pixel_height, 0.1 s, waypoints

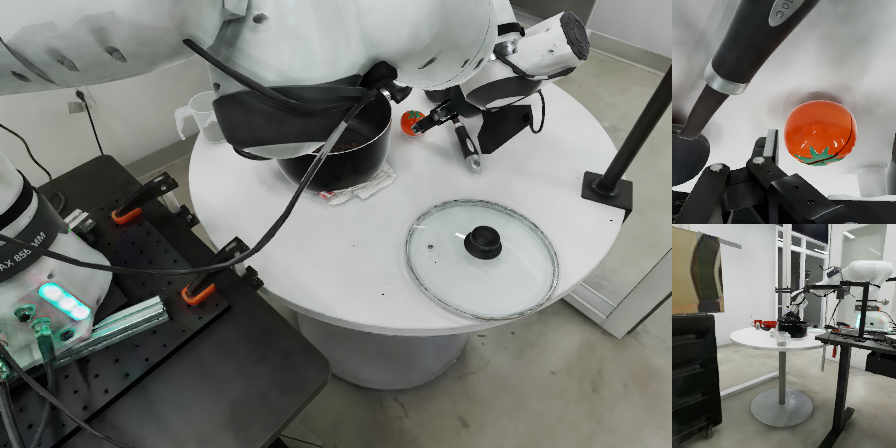R 172 532 736, -43 76 49, -75 -1 -66, 76. Camera 582, -3 76 65, 100 4 0

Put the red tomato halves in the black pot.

R420123032503501502499
